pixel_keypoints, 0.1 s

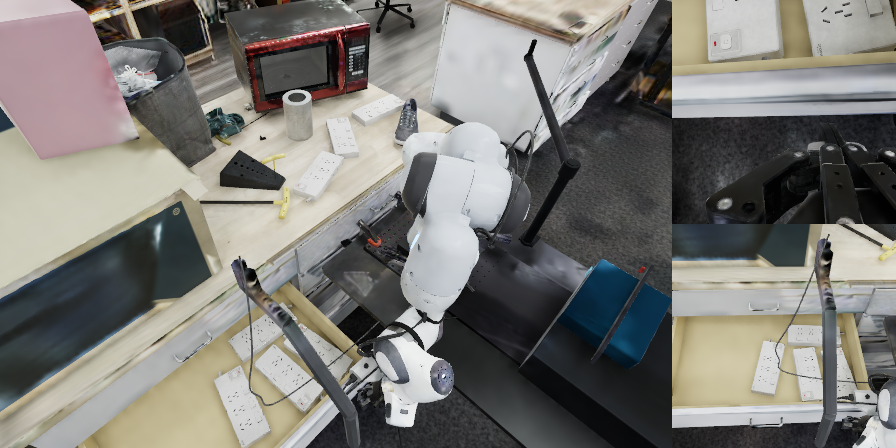R 71 462 1093, -45 42 79, 70 -39 60, 0. Camera 921, 0 -65 -76

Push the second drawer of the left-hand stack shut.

R545739509520748510523744506
